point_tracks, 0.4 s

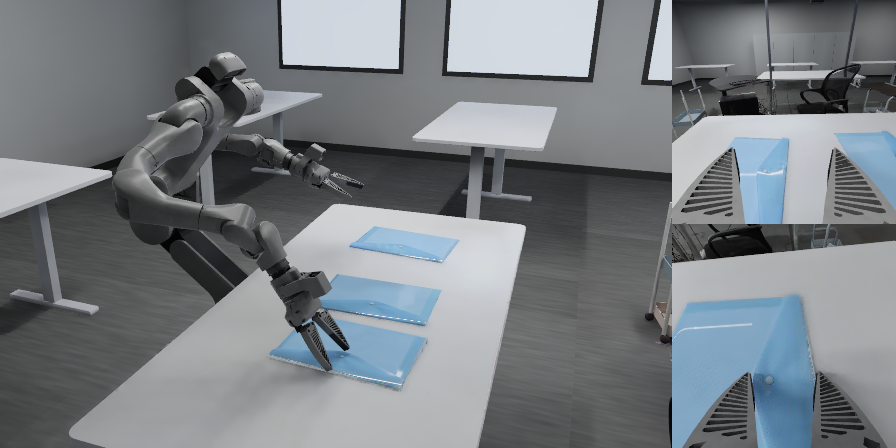R 0 318 1506, 54 84 6, -44 34 -83, 83. L 64 -110 2124, 89 43 -18, -34 35 -87, 119. Camera 838, 0 -94 -34
0: (309.0, 314.1, 1.499)
1: (345.0, 344.5, 1.549)
2: (326.3, 366.6, 1.463)
10: (323.6, 177.3, 2.145)
11: (348.1, 198.2, 2.063)
12: (360.9, 185.8, 2.185)

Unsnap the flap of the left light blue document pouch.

0: (310.8, 316.2, 1.492)
1: (344.6, 345.7, 1.548)
2: (333.1, 366.1, 1.466)
